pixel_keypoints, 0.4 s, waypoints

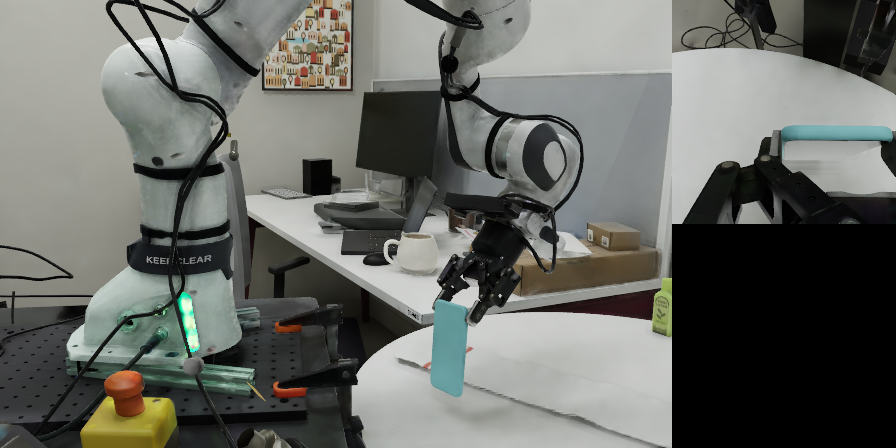R 182 143 985, -57 79 -24, -51 -11 85, 72. Camera 486, 0 -98 -20

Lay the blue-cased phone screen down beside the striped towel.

R691608407656702402628684369
